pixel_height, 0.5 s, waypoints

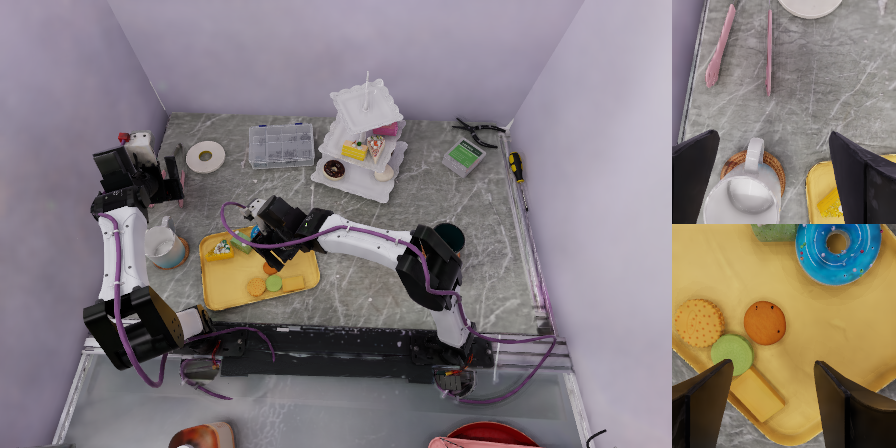R -139 892 377, -54 81 21, 51 12 85, 63. L -417 779 504, -10 64 76, 99 0 13, 82. Camera 972, 1 89 46, 100 -1 0

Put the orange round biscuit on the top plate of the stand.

R253282047511508492501 L162187193500500500500
